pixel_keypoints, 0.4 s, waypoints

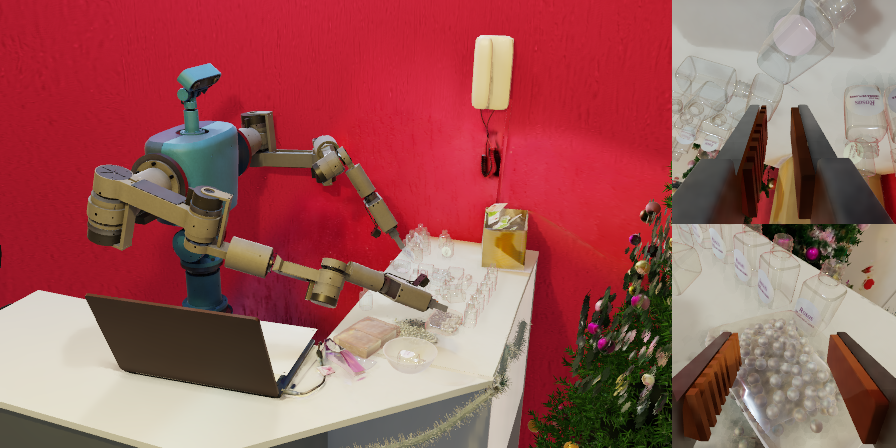R 244 195 1708, 85 35 39, 36 15 -92, 40. L 181 56 2001, 54 83 18, -6 -17 98, 10. Camera 821, 0 -94 -34

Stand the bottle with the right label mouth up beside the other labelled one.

R560597500596616498606625502 L538481507557534506555539512
